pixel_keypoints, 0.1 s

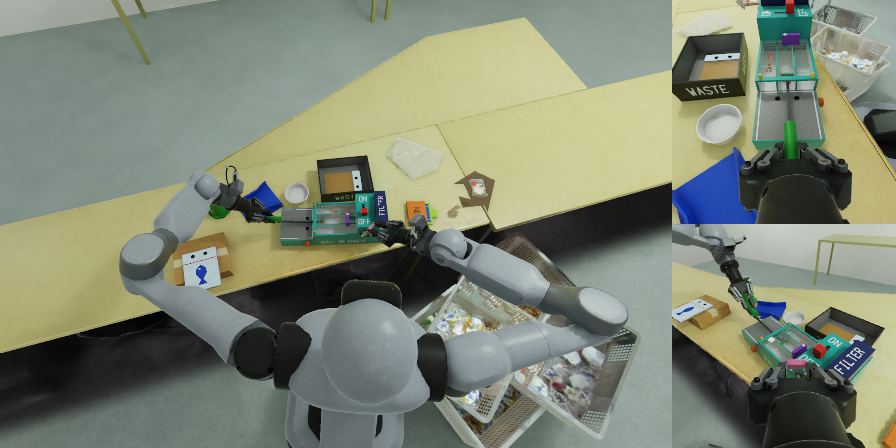R 120 11 1179, -62 -19 76, 65 -67 36, 30. L -233 -15 1318, 63 35 69, 3 88 -47, 20. Camera 1249, 0 -46 -89

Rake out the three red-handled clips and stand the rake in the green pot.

R563517500534508505537502495 L400475499426498503426491496
